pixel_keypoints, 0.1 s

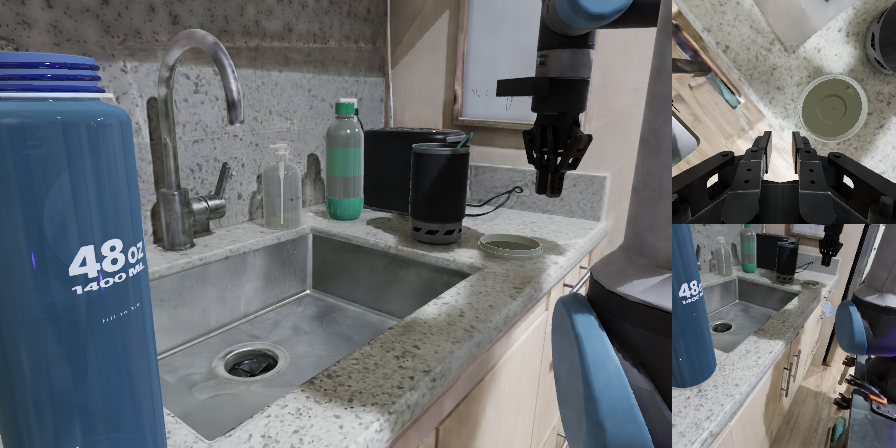R 332 -63 722, 0 97 25, -21 -25 95, 20. Camera 410, 0 -97 -26

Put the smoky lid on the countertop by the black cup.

done
